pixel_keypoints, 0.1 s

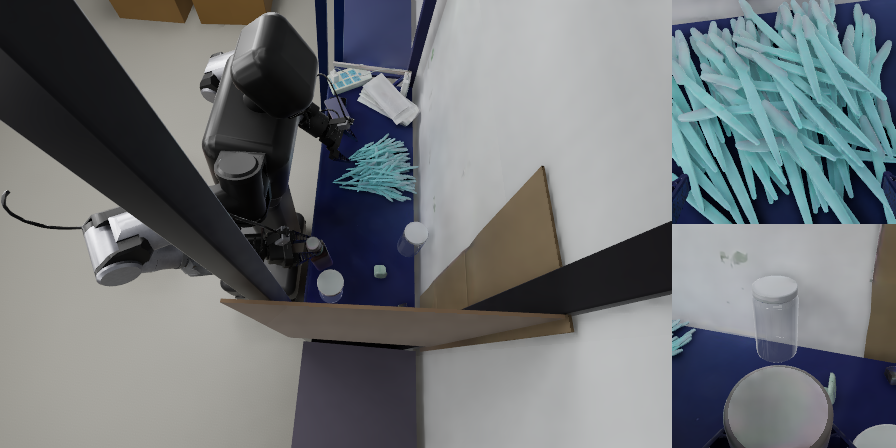R -59 66 983, 95 -7 32, 20 90 -38, 39. L 67 -287 1277, 79 40 46, -24 89 -38, 103. Camera 1176, 0 -39 -92

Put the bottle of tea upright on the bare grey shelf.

R420542483461543473461553488
